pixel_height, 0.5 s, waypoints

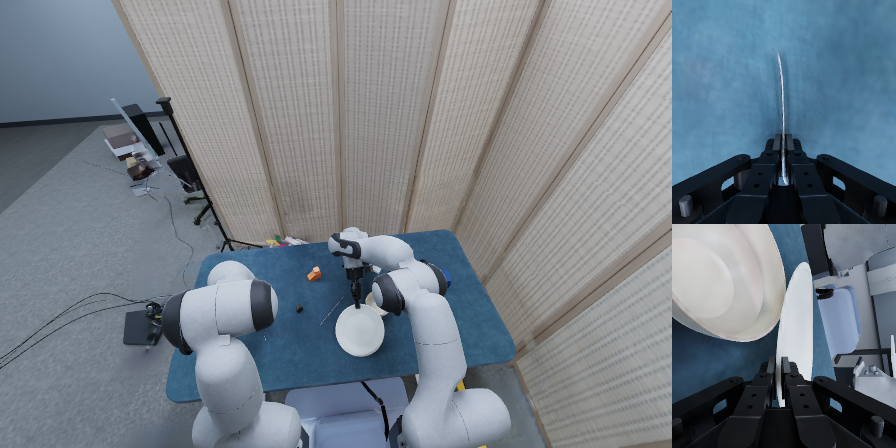R 65 1075 577, 7 55 -83, -23 -80 -55, 5. L -347 1114 516, 0 100 0, -96 0 -28, 3. Camera 1136, -2 71 71, 100 3 0

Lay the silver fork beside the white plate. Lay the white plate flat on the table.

R358299107500500500495 L260318066500500500497
